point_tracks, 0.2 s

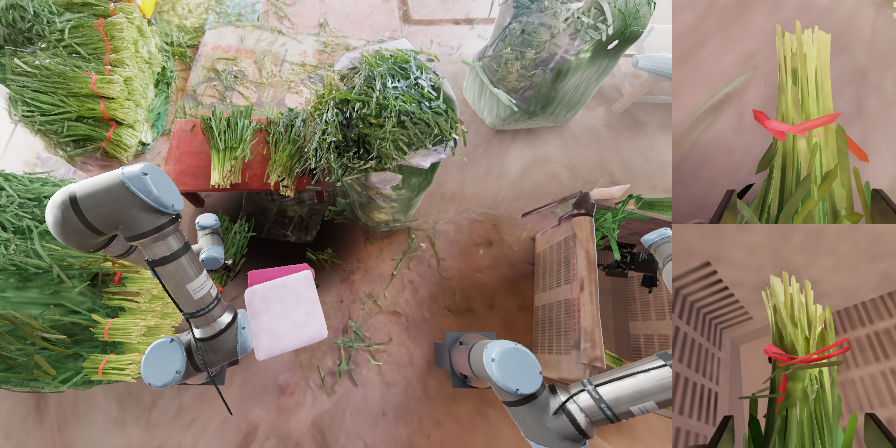R 989 122 1084, -59 -10 80, -62 69 -37, 88. L -491 216 1180, -16 72 67, -99 -14 -7, 88. Camera 1229, 0 -36 -93
0: (638.7, 262.2, 0.988)
1: (597.2, 245.6, 1.104)
2: (589.4, 266.2, 1.064)
10: (214.9, 257.2, 1.099)
11: (205.6, 274.1, 1.176)
12: (231.7, 277.4, 1.184)

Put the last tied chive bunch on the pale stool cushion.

0: (638.8, 262.1, 0.988)
1: (597.2, 245.6, 1.104)
2: (589.5, 266.1, 1.064)
10: (217.3, 255.0, 1.122)
11: (207.5, 272.0, 1.196)
12: (233.2, 275.6, 1.204)
